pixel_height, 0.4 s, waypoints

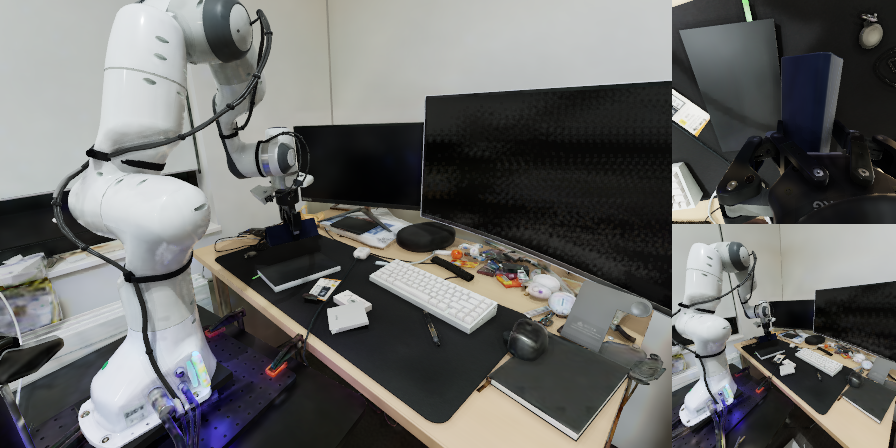R -164 401 1032, 2 100 1, -45 0 89, 68. Camera 489, -1 33 94, 100 4 0

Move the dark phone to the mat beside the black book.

R290242038499519503484
